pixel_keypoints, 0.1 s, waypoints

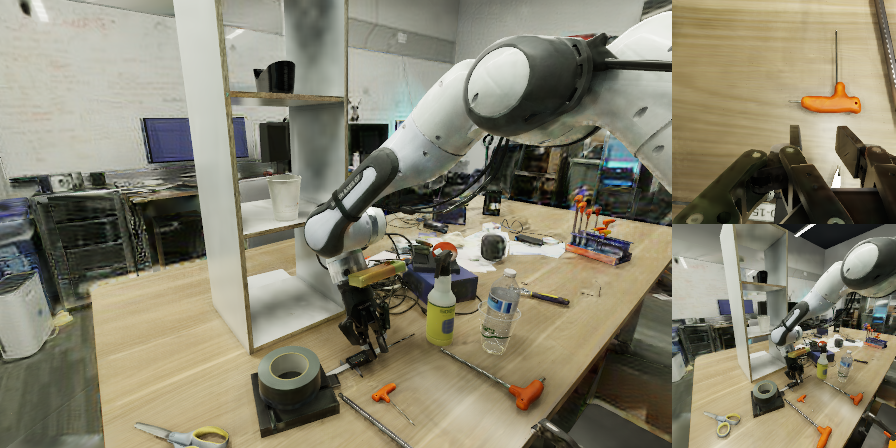R 92 281 726, 35 92 -16, -77 18 -61, 28. Camera 551, -1 -96 -29

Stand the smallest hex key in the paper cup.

R528629434556706430542720434
